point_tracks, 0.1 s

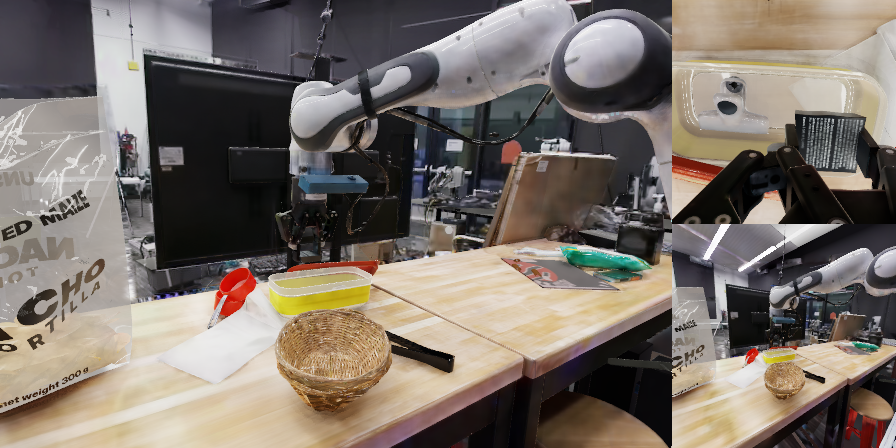R -63 65 814, -6 98 20, -85 6 -53, 44. Camera 345, 4 -98 -18
0: (309.0, 198.9, 0.790)
1: (319.7, 252.9, 0.831)
2: (293.1, 256.0, 0.797)

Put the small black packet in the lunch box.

0: (306.6, 201.3, 0.804)
1: (318.3, 254.9, 0.842)
2: (291.7, 257.8, 0.809)
